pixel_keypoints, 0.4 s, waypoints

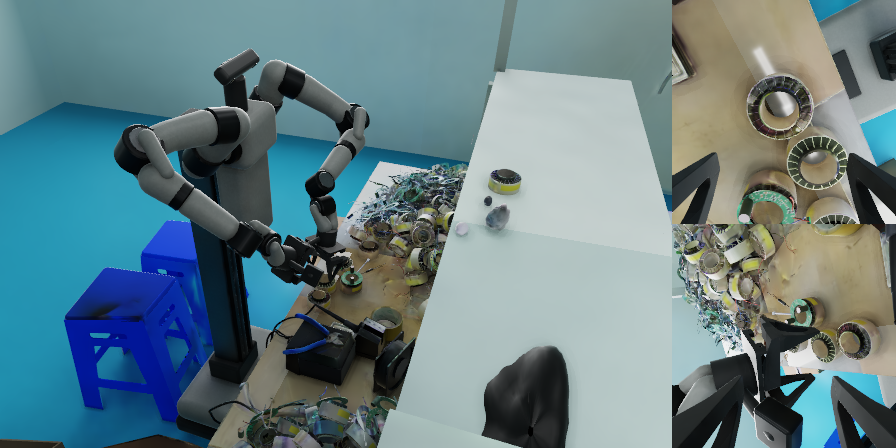R -64 100 1372, 57 20 80, -44 89 10, 54. L -41 131 1543, -14 89 43, -69 -40 60, 80. Camera 1097, 0 -83 -57

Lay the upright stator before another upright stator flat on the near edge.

done
